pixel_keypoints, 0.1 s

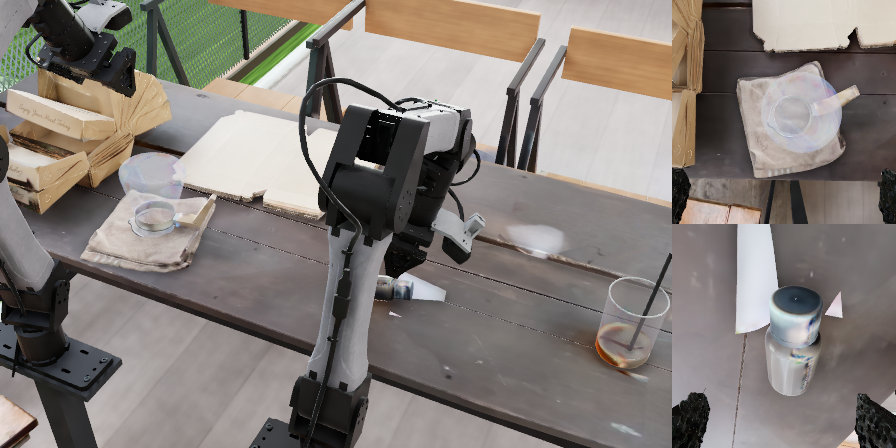R 96 49 1213, -26 72 64, -24 59 -77, 76. L -352 -215 1187, 20 42 88, 90 28 -33, 94. Camera 877, 0 -79 -62

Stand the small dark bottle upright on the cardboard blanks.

R586463502565522500555576503 L231214500
